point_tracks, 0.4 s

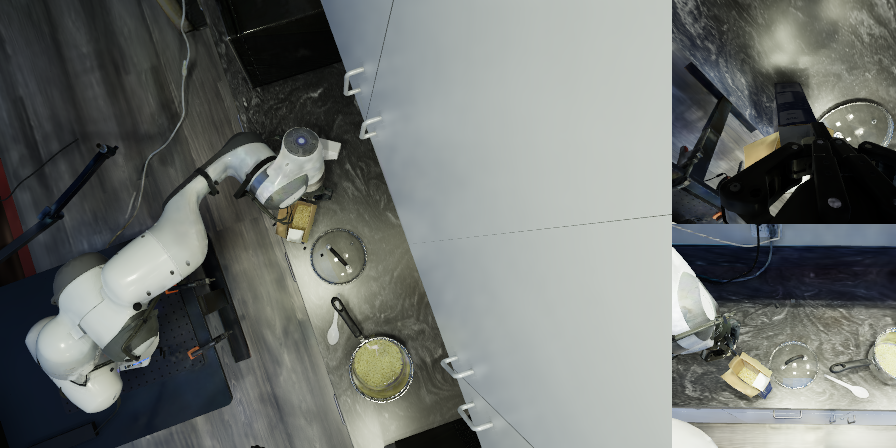R -71 -69 1247, -1 27 96, 96 26 -6, 0. Camera 1404, 0 -6 -100
0: (307.4, 182.4, 1.132)
1: (305.8, 197.2, 1.248)
2: (313.1, 199.1, 1.247)

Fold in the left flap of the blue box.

0: (295.9, 208.8, 1.140)
1: (296.0, 212.3, 1.260)
2: (303.2, 214.0, 1.260)
